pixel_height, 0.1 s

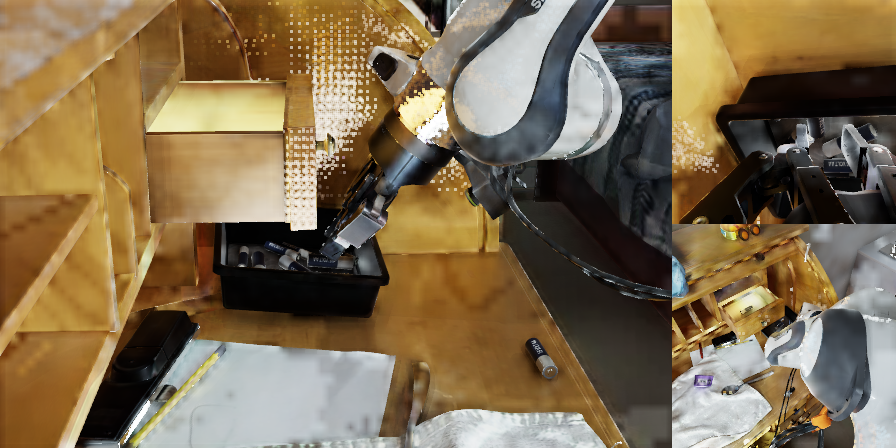R -1 343 826, -54 82 21, -12 18 -98, 25. Camera 396, 0 37 93, 100 0 0

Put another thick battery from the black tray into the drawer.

R326251036500500502501
